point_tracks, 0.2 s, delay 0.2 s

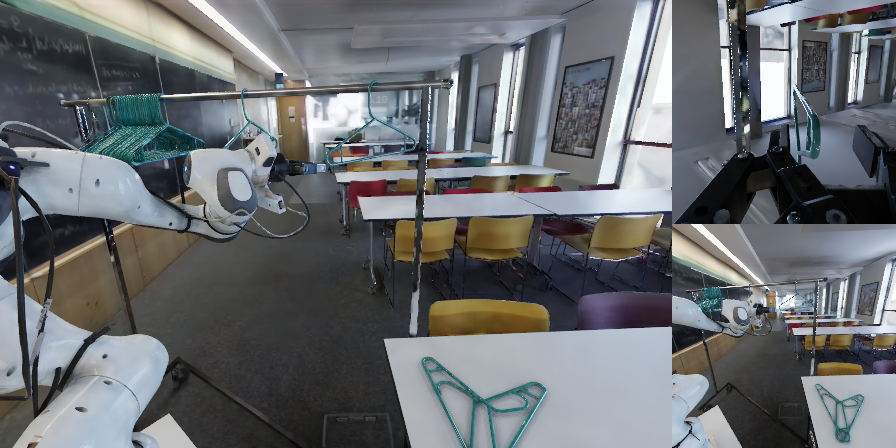R -56 -158 908, 76 -12 64, -65 -21 73, 52. Camera 772, -3 -95 -31
0: (278.1, 167.4, 0.831)
1: (324.0, 168.2, 0.882)
2: (308.2, 165.9, 0.934)

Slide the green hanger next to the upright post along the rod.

0: (295.6, 157.9, 0.859)
1: (338.0, 162.1, 0.914)
2: (323.8, 160.4, 0.961)
